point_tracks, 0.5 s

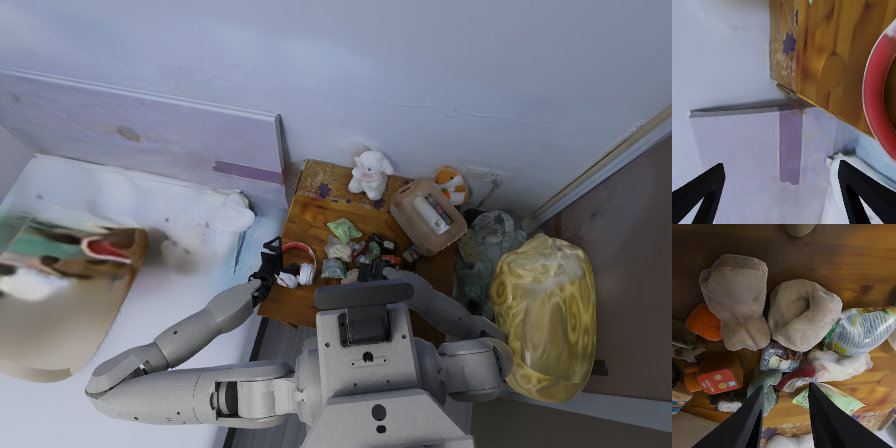R 115 189 1236, -13 20 97, -97 -21 -9, 31. L -211 84 1260, 23 -65 73, -8 73 68, 79. Camera 1375, -2 -38 -92
0: (375.5, 273.8, 1.119)
1: (374.2, 277.1, 1.238)
2: (360.7, 274.4, 1.234)
10: (267.3, 270.7, 1.173)
11: (279.8, 255.6, 1.293)
12: (278.9, 237.3, 1.226)

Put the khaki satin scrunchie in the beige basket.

0: (347.4, 297.8, 1.137)
1: (353.6, 306.7, 1.243)
2: (339.8, 306.8, 1.243)
10: (267.3, 270.7, 1.172)
11: (279.8, 255.7, 1.294)
12: (278.9, 237.1, 1.226)
